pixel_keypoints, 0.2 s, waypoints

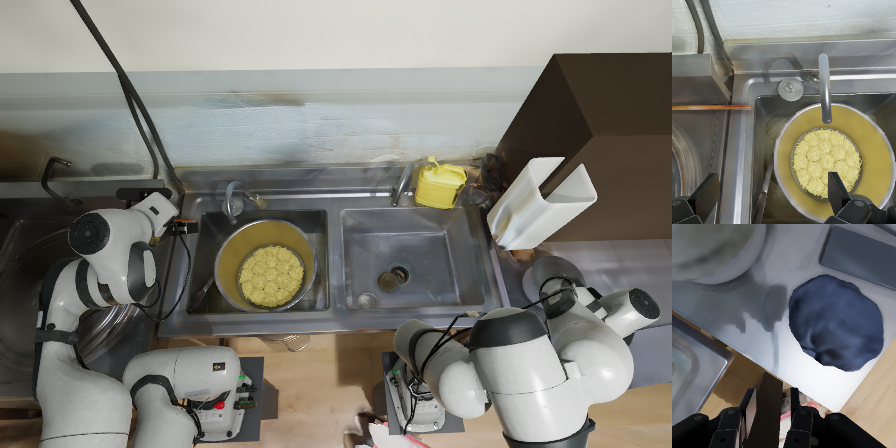R 645 333 1069, -1 47 88, 59 72 -38, 33. L -421 9 950, -3 -3 100, 100 -1 3, 89. Camera 1236, 1 -47 -88

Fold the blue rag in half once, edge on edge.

R743654504711654505727680502
